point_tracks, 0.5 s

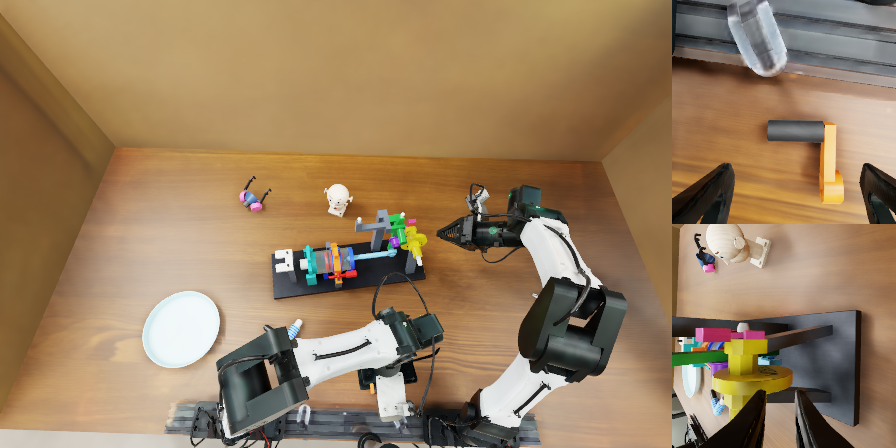R 262 26 844, -74 3 67, 65 30 70, 18. L 106 344 764, 5 70 71, -99 11 -4, 70. Camera 895, 0 -49 -87
0: (495.1, 234.0, 0.764)
1: (440.0, 232.4, 0.831)
2: (446.7, 236.8, 0.858)
10: (387.1, 357.0, 0.678)
11: (363.8, 382.9, 0.762)
12: (404.2, 377.5, 0.766)

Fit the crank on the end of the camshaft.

10: (384.7, 361.8, 0.697)
11: (361.8, 387.1, 0.780)
12: (401.7, 382.7, 0.782)
